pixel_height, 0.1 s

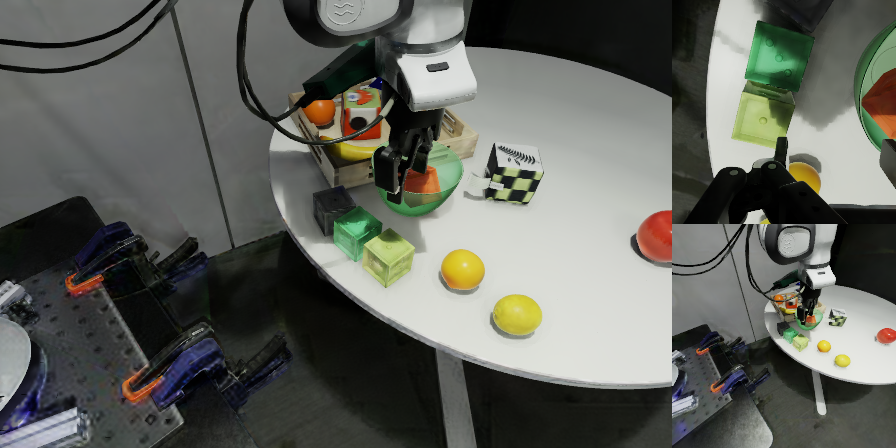R 101 379 455, 7 100 5, 56 -8 82, 68. Camera 511, 0 71 70, 100 -1 0

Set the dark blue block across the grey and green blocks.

R410166140498481499501
